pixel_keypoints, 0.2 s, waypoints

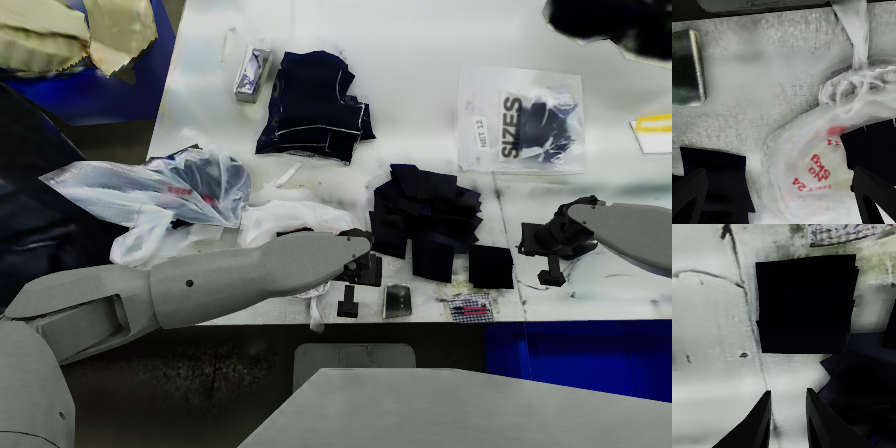R 467 63 817, 1 35 94, -99 -10 5, 21. L 32 122 788, 0 35 94, -100 -9 3, 90. Base. Head 0 69. Camera 955, -1 -36 -93

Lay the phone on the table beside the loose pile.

done
